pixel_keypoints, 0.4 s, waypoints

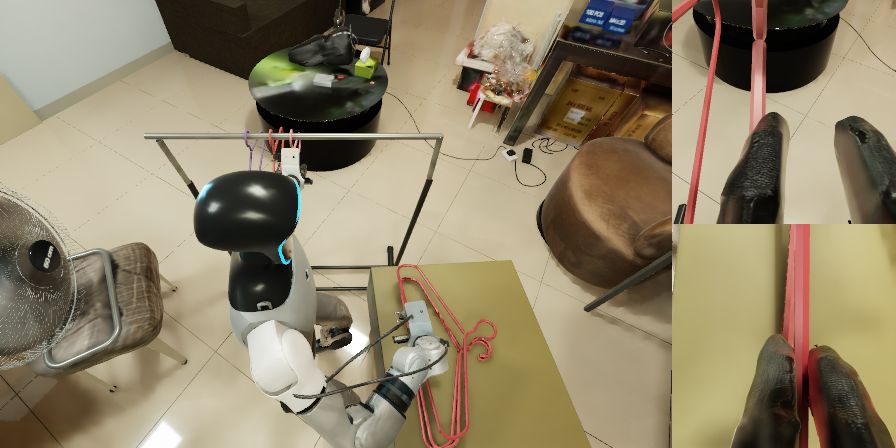R 188 262 777, 4 7 100, 98 -18 -3, 6. L -110 -170 963, 10 -53 84, 99 3 -10, 21. Camera 1584, 0 -58 -81

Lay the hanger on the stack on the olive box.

R589692489573671490582671491 L451446485463416485447416480
